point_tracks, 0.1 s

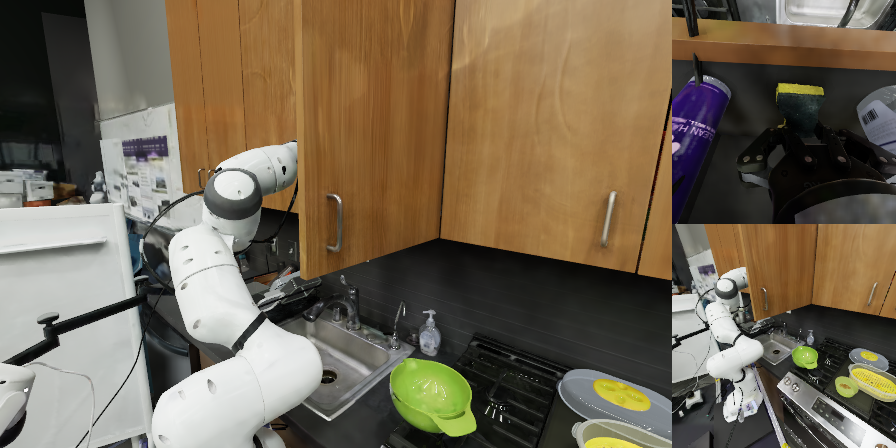R 188 -97 1102, 41 69 60, -75 -13 65, 44. Camera 722, 0 -98 -20
0: (379.8, 167.4, 1.030)
1: (399.6, 196.1, 1.081)
2: (383.4, 194.8, 1.123)

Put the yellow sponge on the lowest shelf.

0: (379.3, 166.8, 1.030)
1: (393.2, 195.1, 1.096)
2: (386.9, 194.5, 1.112)
